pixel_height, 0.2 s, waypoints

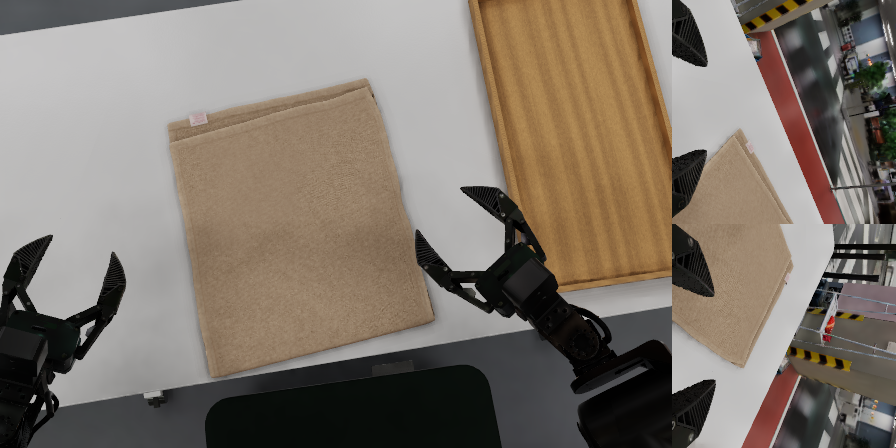R 133 855 215, -58 35 74, 72 -21 66, 76. L -326 855 169, 15 34 93, 94 24 -24, 76. Camera 996, 0 98 22, 100 0 0

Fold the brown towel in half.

R439221128495480479484 L107260126485522516485
